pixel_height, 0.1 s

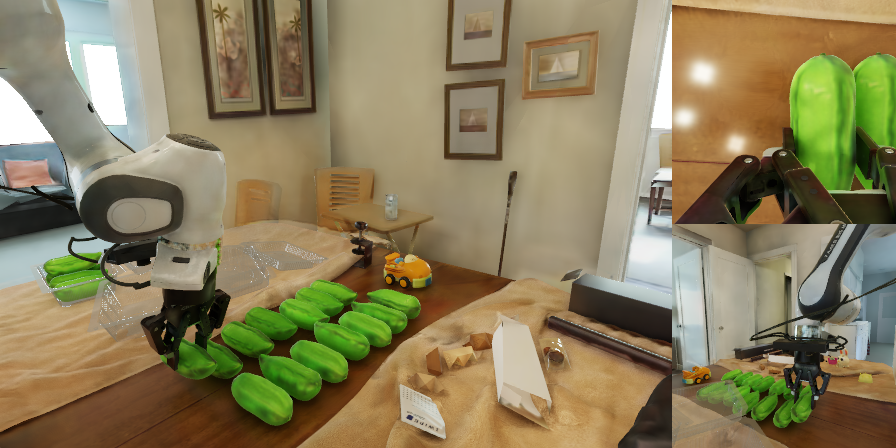R -244 374 593, -18 98 12, 61 2 79, 46. Camera 435, 0 27 96, 100 2 0

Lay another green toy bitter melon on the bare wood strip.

R188360049502501498460
